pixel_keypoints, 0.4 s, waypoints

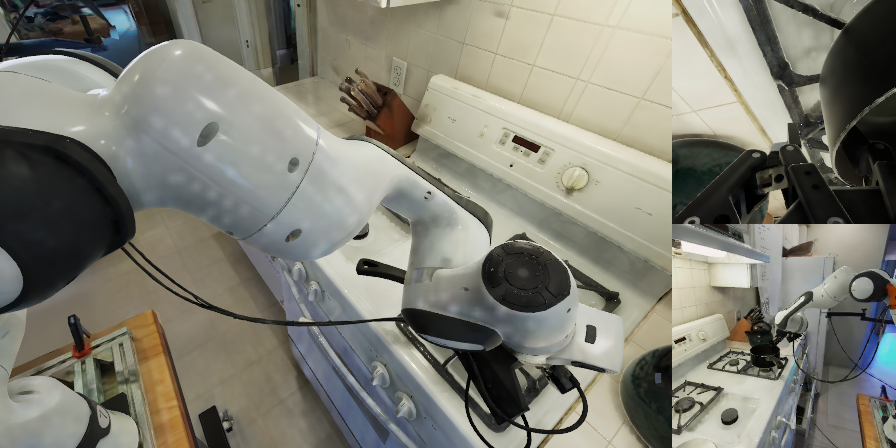R 331 217 550, 47 50 72, -32 -67 67, 36. Camera 634, 0 -72 -70

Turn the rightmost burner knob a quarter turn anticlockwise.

R670646381676701424663644413
